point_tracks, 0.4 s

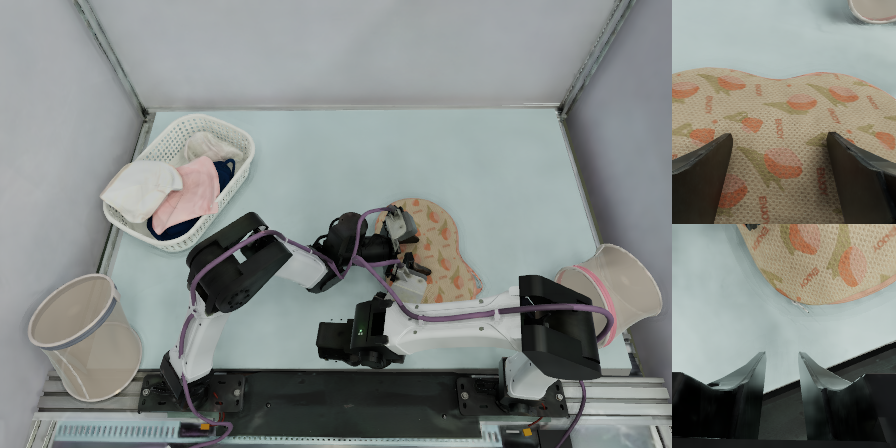R 100 209 904, 26 -9 96, 91 36 -21, 28. L 177 64 993, 97 -8 23, 20 80 -56, 77. Camera 963, -2 -51 -86
0: (377.0, 354.4, 0.788)
1: (376.1, 327.2, 0.909)
2: (399.4, 337.2, 0.899)
10: (365.7, 259.6, 0.965)
11: (426.9, 273.9, 0.965)
12: (413.0, 235.4, 1.020)

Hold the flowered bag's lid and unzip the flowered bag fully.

0: (380.6, 349.9, 0.816)
1: (383.8, 319.9, 0.934)
2: (406.3, 330.1, 0.922)
10: (365.5, 260.0, 0.966)
11: (426.4, 274.6, 0.968)
12: (412.1, 236.4, 1.025)
